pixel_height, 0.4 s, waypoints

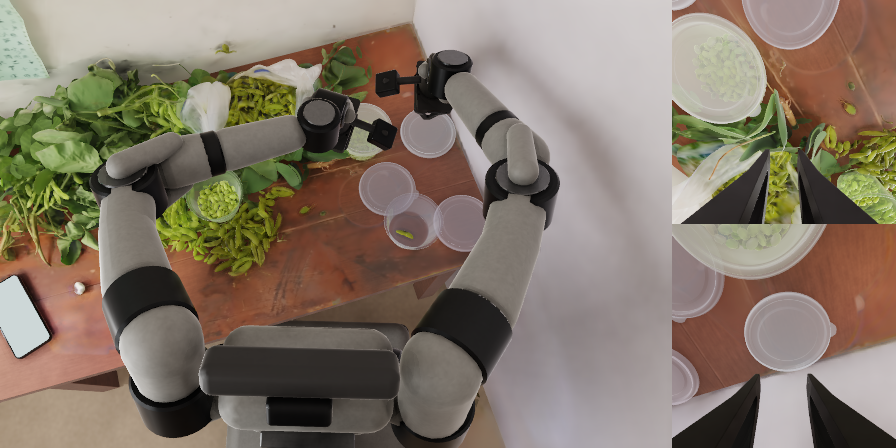R 192 1063 569, 1 100 1, 3 -1 100, 33. L 7 1024 479, 1 100 3, -31 4 -95, 20. Camera 1186, 1 96 29, 100 -1 0

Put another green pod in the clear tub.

R427108124500500500501 L274091159504492499501
